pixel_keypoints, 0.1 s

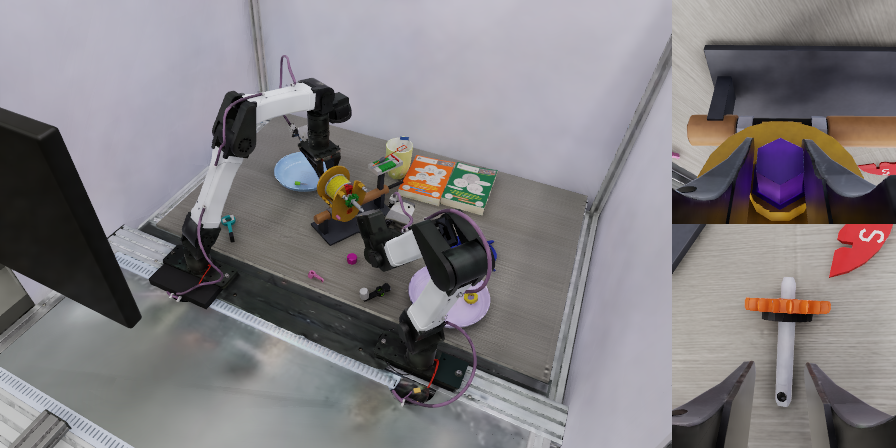R 142 55 1307, 33 -23 92, 90 37 -23, 29. L -28 -133 1412, 0 73 69, 83 -38 40, 24. Camera 1006, 0 -73 -69

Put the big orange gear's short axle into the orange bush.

R541555506549530503563539503 L490377500494428497488432503
